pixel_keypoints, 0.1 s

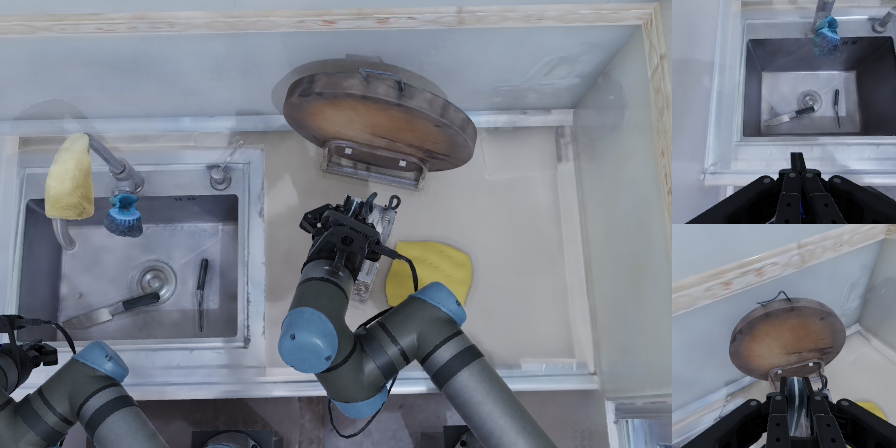R 26 -26 1218, 22 -60 77, 91 42 6, 18. L -528 215 1356, -1 -11 99, 100 -2 0, 0. Camera 1594, 0 -24 -97

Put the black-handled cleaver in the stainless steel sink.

R500534452511457456524465455 L175711500209681500197682500
